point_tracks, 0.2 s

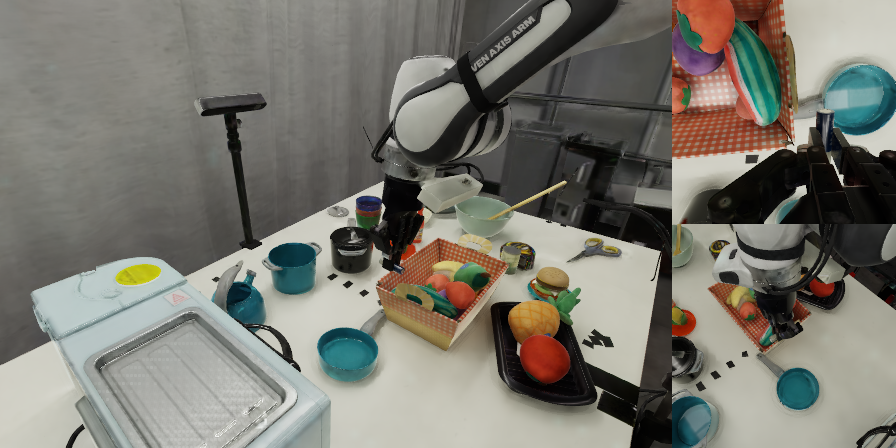R 103 70 702, -10 91 41, -70 23 -68, 14. Camera 563, 1 -89 -46
0: (402.6, 201.0, 0.653)
1: (397.0, 259.1, 0.714)
2: (386.1, 264.5, 0.691)

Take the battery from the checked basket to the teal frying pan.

0: (367.0, 221.5, 0.615)
1: (365.2, 279.8, 0.676)
2: (361.0, 285.9, 0.660)
